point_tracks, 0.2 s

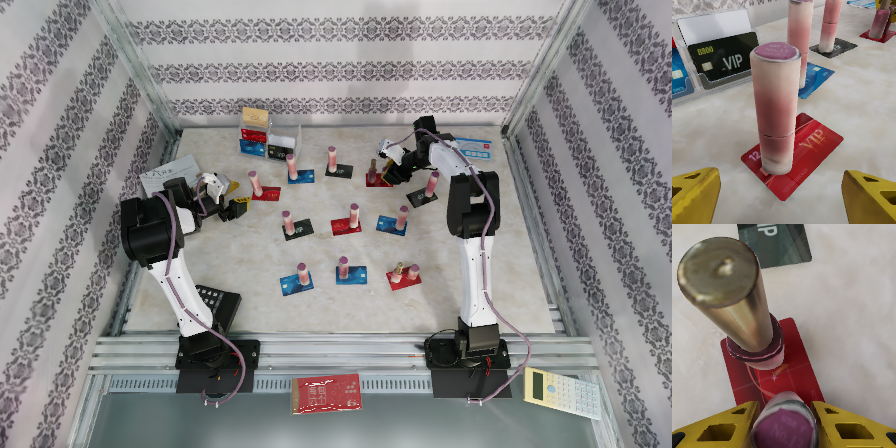R 155 -156 1147, -59 19 78, 34 -82 46, 24. L -279 -91 1095, 75 -40 53, 64 66 -40, 60. Camera 957, -2 -50 -87
0: (415.7, 160.9, 1.053)
1: (384.2, 179.0, 1.137)
2: (388.1, 168.3, 1.157)
10: (203.4, 208.4, 1.031)
11: (248.8, 201.7, 1.079)
12: (234.3, 184.7, 1.111)

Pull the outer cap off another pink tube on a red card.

0: (415.9, 161.6, 1.054)
1: (385.8, 176.9, 1.144)
2: (387.6, 172.0, 1.153)
10: (202.8, 207.5, 1.029)
11: (248.3, 200.6, 1.077)
12: (233.8, 183.7, 1.109)
